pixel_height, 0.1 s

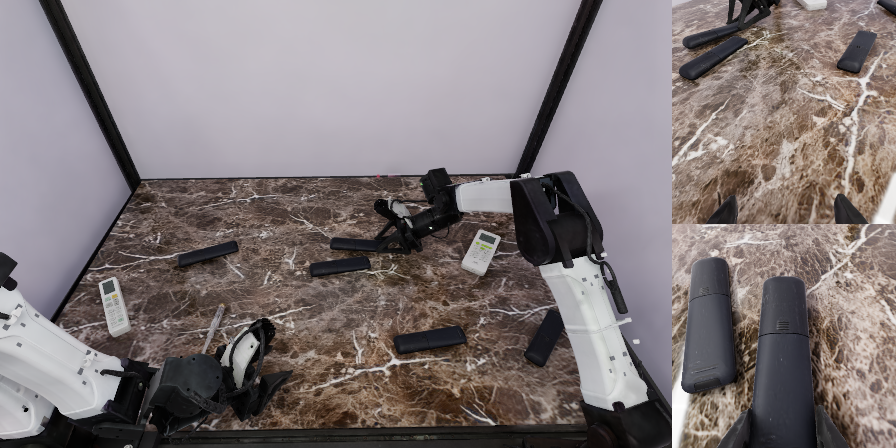R 105 648 632, -83 56 -1, 5 8 100, 37. L -106 604 306, 67 44 59, 66 1 -75, 58. Camera 663, 0 68 74, 100 1 0

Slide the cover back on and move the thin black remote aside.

R383238016506504499463 L276364056500500502501
